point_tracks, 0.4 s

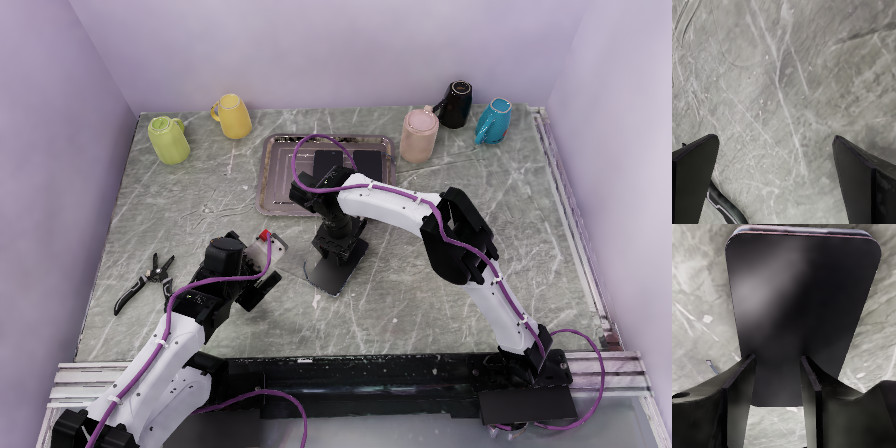R -3 72 1040, 9 41 91, 87 41 -27, 35. L -203 100 969, 13 -26 96, 72 69 8, 85. Camera 965, -2 -51 -86
0: (328.9, 235.4, 0.931)
1: (324.0, 250.6, 1.048)
2: (345.1, 260.8, 1.033)
10: (218.4, 294.4, 0.854)
11: (258.2, 288.4, 0.973)
12: (221.4, 254.6, 0.965)

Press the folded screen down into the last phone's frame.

0: (332.2, 232.3, 0.920)
1: (324.1, 244.0, 1.039)
2: (348.0, 257.0, 1.025)
10: (218.4, 294.6, 0.854)
11: (258.3, 288.5, 0.974)
12: (221.4, 254.6, 0.965)
